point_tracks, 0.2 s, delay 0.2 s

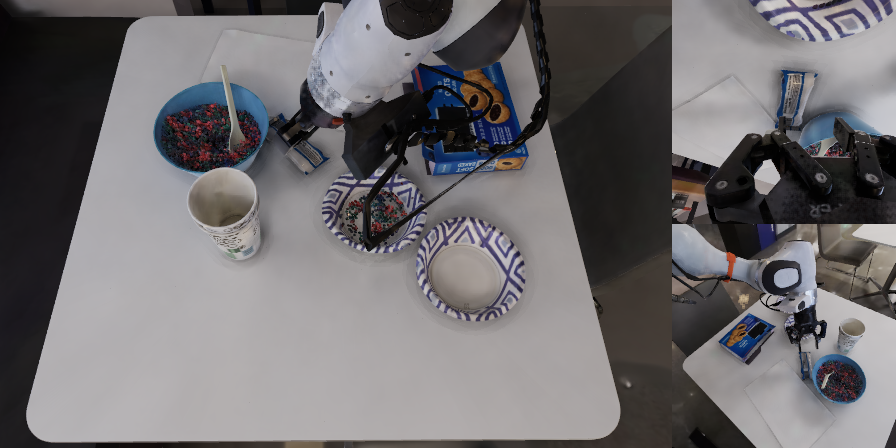R -52 -136 729, -34 17 92, -67 64 -37, 60. Camera 669, 0 -45 -89
0: (327.9, 100.1, 0.618)
1: (319.7, 117.3, 0.744)
2: (282.2, 148.3, 0.714)

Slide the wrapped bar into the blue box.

0: (325.9, 104.3, 0.631)
1: (323.9, 119.0, 0.757)
2: (284.7, 148.6, 0.732)
